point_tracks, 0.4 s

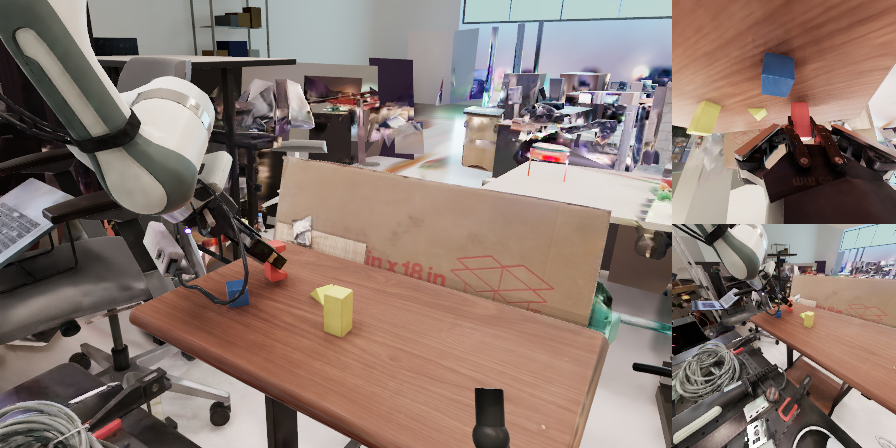R -101 55 792, 62 54 57, -49 -29 82, 30. Camera 369, 0 -94 -34
0: (218.3, 217.3, 0.724)
1: (280.1, 263.2, 0.771)
2: (268.2, 252.5, 0.812)

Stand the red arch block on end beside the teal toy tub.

0: (217.4, 216.2, 0.722)
1: (275.5, 259.1, 0.782)
2: (270.7, 254.7, 0.799)
